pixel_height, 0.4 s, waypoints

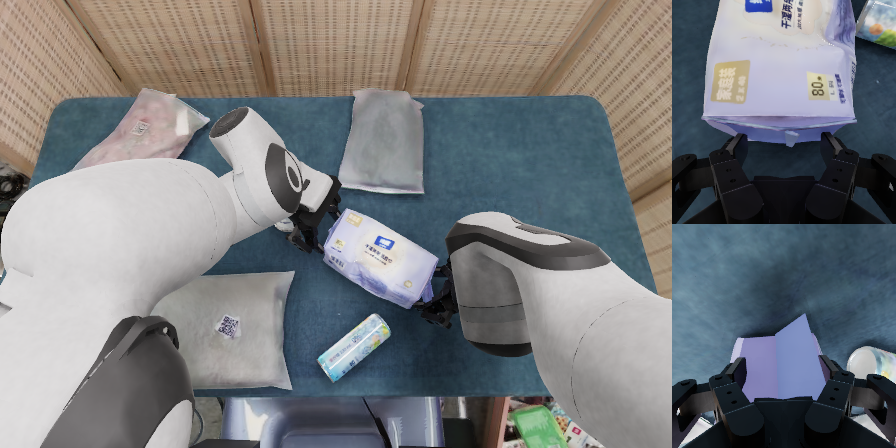R 190 788 161, -42 88 22, -49 -1 -87, 65. L -3 786 275, 44 87 -22, -47 2 -88, 65. Camera 851, 1 94 35, 100 -1 0

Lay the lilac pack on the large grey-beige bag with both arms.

R424280110502499502501 L334232111497501500501
